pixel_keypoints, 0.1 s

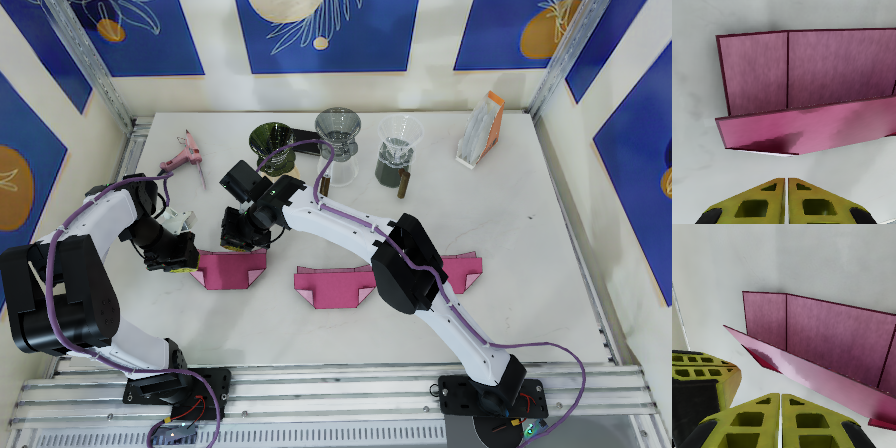R -229 46 862, -61 43 66, 79 31 53, 0. L -310 94 867, 31 52 79, 95 -19 -25, 0. Camera 851, -1 -52 -86

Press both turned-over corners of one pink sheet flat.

R419496505388529505397533505 L319523492363559494355562495
